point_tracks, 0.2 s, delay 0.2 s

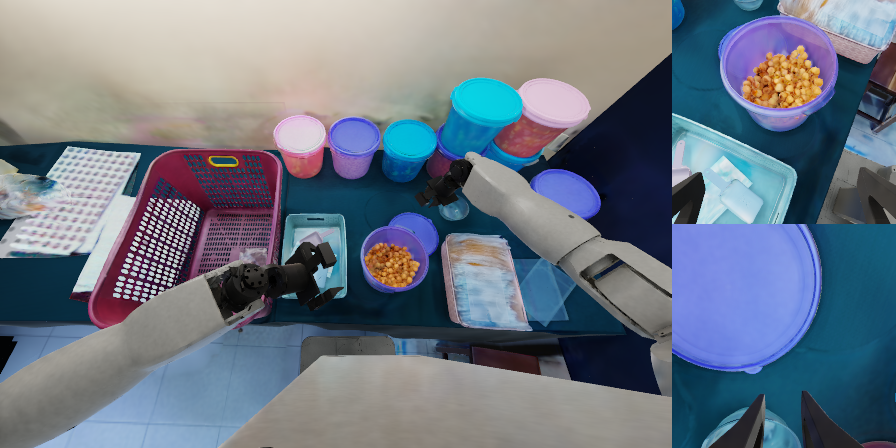R 344 -77 873, -15 40 90, -45 -84 30, 22. L -14 113 560, 68 2 73, 41 81 -41, 90. Base. Head 0 63. Camera 893, 0 -44 -90
0: (448.2, 185.0, 0.764)
1: (432.7, 207.7, 0.867)
2: (426.2, 198.4, 0.879)
10: (288.0, 279.1, 0.472)
11: (339.9, 293.3, 0.537)
12: (321.2, 251.8, 0.582)
base: (0.000, 0.000, 0.000)
head: (0.000, 1.103)

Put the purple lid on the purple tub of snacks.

0: (418.9, 182.5, 0.789)
1: (408.9, 205.9, 0.889)
2: (402.4, 197.2, 0.903)
10: (288.0, 279.0, 0.472)
11: (339.9, 293.4, 0.537)
12: (321.1, 251.7, 0.582)
base: (0.000, 0.000, 0.003)
